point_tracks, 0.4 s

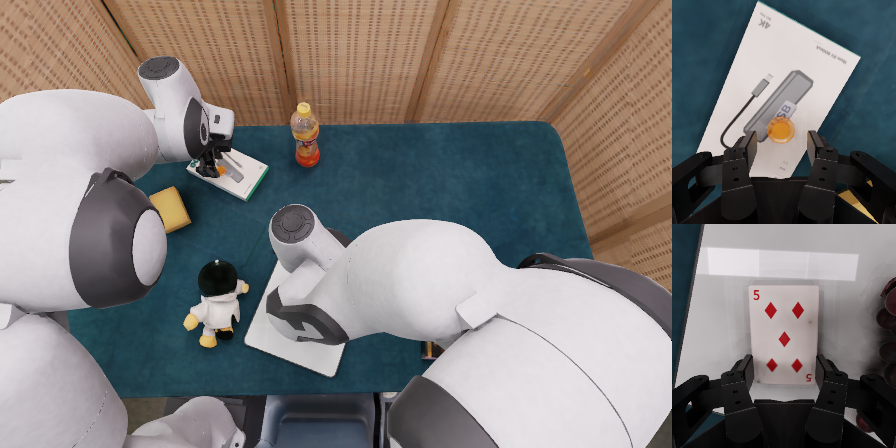R -73 115 866, -2 35 94, -2 93 -35, 52. L -309 -154 925, -1 35 94, -2 94 -35, 46. Camera 878, 1 -36 -93
0: (302.1, 258.6, 0.754)
1: (306.4, 257.3, 0.879)
2: (304.8, 286.8, 0.853)
10: (200.0, 136.8, 0.813)
11: (214.1, 175.3, 0.913)
12: (217.6, 152.8, 0.937)

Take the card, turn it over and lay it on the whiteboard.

0: (302.4, 259.3, 0.753)
1: (306.3, 264.8, 0.872)
2: (305.5, 280.1, 0.859)
10: (199.8, 137.3, 0.812)
11: (214.0, 175.9, 0.913)
12: (217.5, 153.3, 0.936)
